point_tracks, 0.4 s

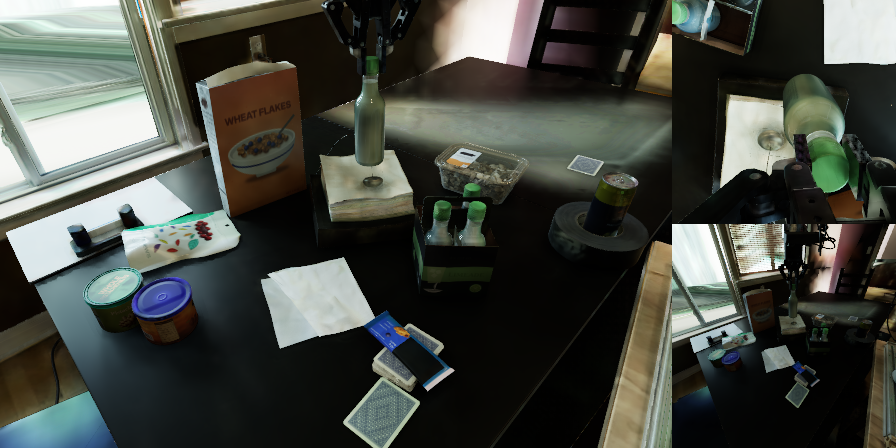R 51 -231 618, 4 82 56, -96 19 -20, 25. Camera 534, -3 -80 -59
0: (372.1, -31.6, 0.551)
1: (386.1, 62.9, 0.623)
2: (356.6, 66.3, 0.614)

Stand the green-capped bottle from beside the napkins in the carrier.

0: (441.4, -36.4, 0.520)
1: (438.3, 64.0, 0.592)
2: (424.6, 65.4, 0.589)
